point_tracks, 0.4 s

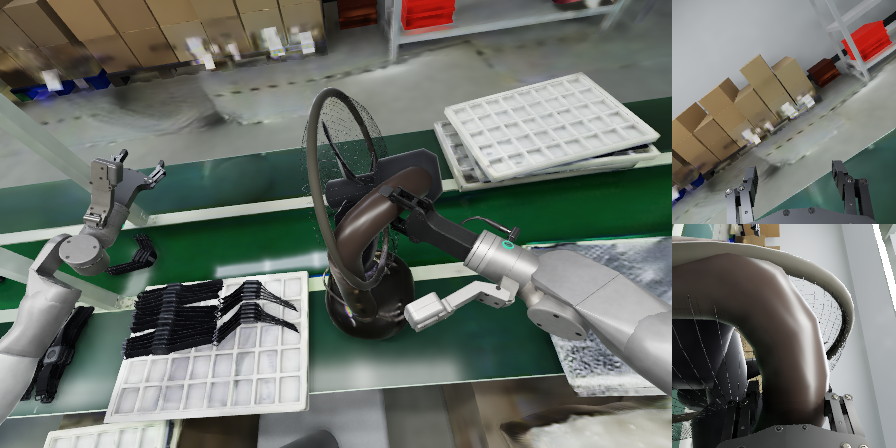R 81 -30 449, -77 -47 43, -15 -52 -84, 54. L -462 -154 675, 8 -85 52, 92 27 30, 71. Camera 761, -13 -53 -84
0: (459.2, 242.9, 0.397)
1: (386.9, 217.7, 0.480)
2: (387.1, 190.6, 0.418)
10: (119.0, 200.2, 0.612)
11: (163.9, 166.1, 0.689)
12: (121.1, 153.3, 0.661)

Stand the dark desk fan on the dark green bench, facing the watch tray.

0: (485.5, 267.8, 0.376)
1: (402.8, 234.1, 0.436)
2: (404.6, 222.4, 0.408)
10: (119.0, 200.2, 0.613)
11: (164.2, 166.2, 0.689)
12: (120.9, 153.2, 0.661)
